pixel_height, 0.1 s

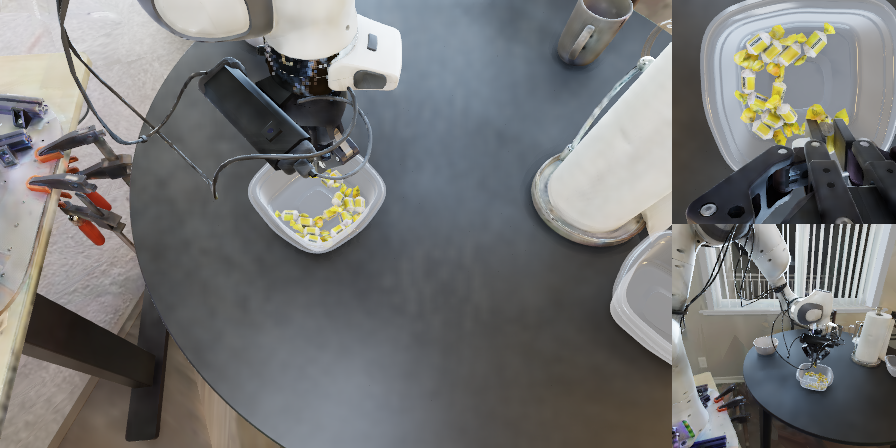R -22 485 347, 0 100 2, -65 -1 76, 14. Camera 587, 1 89 46, 100 -1 0

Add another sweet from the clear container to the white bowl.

R314151131498500500486
